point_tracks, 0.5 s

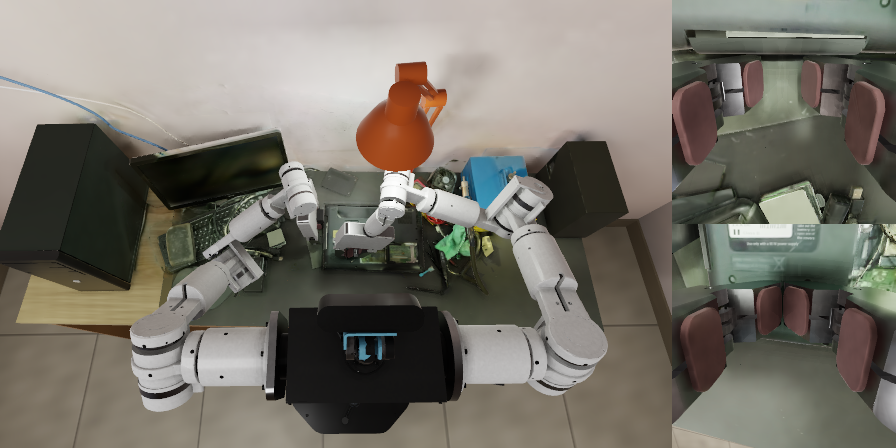R 34 110 1356, -23 33 92, 97 12 20, 15. L -65 36 1404, 12 38 92, -3 92 -38, 42. Camera 1338, -1 -38 -93
0: (354.8, 245.6, 1.246)
1: (340.7, 254.4, 1.352)
2: (350.2, 255.5, 1.360)
10: (312.9, 221.1, 1.294)
11: (318.1, 241.6, 1.392)
12: (318.9, 225.9, 1.416)

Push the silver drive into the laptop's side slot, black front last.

0: (354.7, 245.6, 1.246)
1: (340.7, 254.4, 1.353)
2: (350.1, 255.5, 1.359)
10: (314.2, 221.0, 1.293)
11: (319.4, 241.5, 1.391)
12: (320.3, 225.8, 1.415)
